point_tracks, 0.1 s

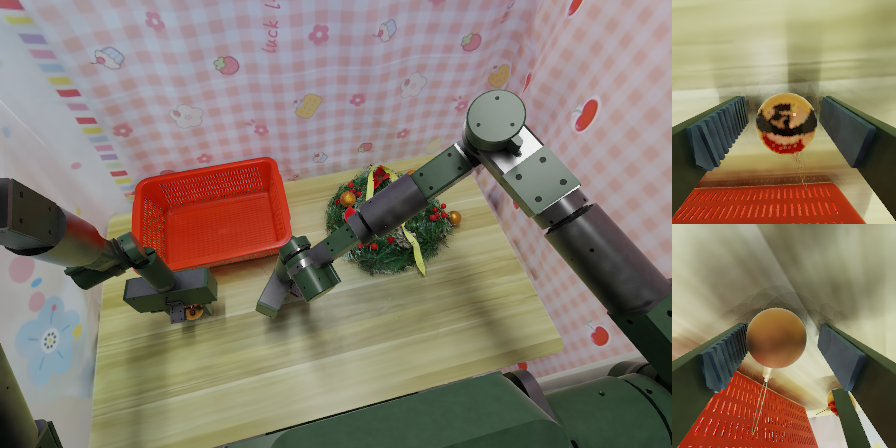R -135 155 837, -24 41 88, -37 80 -47, 64. L -322 196 812, 1 56 83, -99 15 -9, 64. Camera 828, 0 -51 -86
0: (283.5, 276.4, 0.732)
1: (285.4, 275.3, 0.857)
2: (269.3, 307.4, 0.817)
10: (172.3, 289.4, 0.713)
11: (173.6, 314.6, 0.809)
12: (211.9, 308.3, 0.816)

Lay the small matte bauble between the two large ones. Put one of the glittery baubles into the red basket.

0: (283.5, 276.4, 0.732)
1: (285.3, 275.4, 0.857)
2: (269.3, 307.4, 0.817)
10: (172.1, 289.4, 0.713)
11: (173.9, 314.6, 0.809)
12: (211.5, 308.4, 0.816)
